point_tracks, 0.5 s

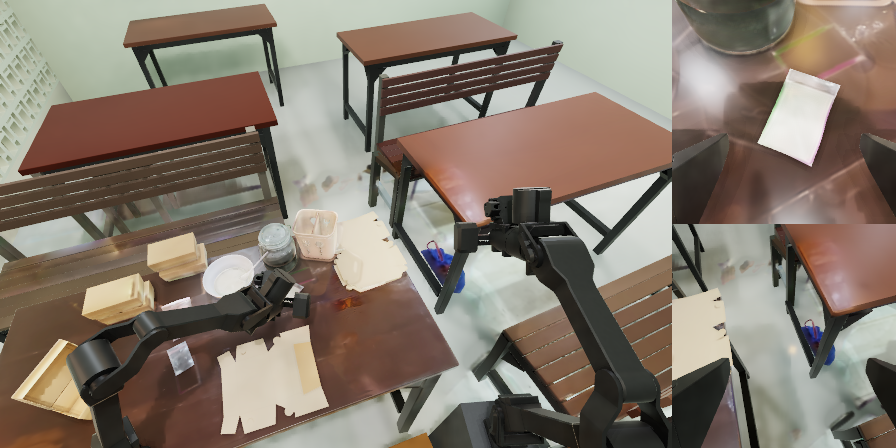R 338 16 749, -2 -14 99, 100 -4 1, 86. L -150 206 915, 13 3 99, 99 8 -13, 82. Camera 854, -3 -67 -75
0: (513.3, 240.9, 0.630)
1: (461.2, 232.1, 0.748)
2: (507.4, 230.0, 0.749)
10: (267.9, 307.2, 0.797)
11: (300.1, 299.8, 0.909)
12: (264.7, 295.9, 0.922)

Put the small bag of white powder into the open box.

0: (513.4, 240.9, 0.630)
1: (461.3, 232.0, 0.748)
2: (507.5, 229.9, 0.749)
10: (271.1, 304.6, 0.825)
11: (301.5, 297.8, 0.937)
12: (269.0, 293.4, 0.951)
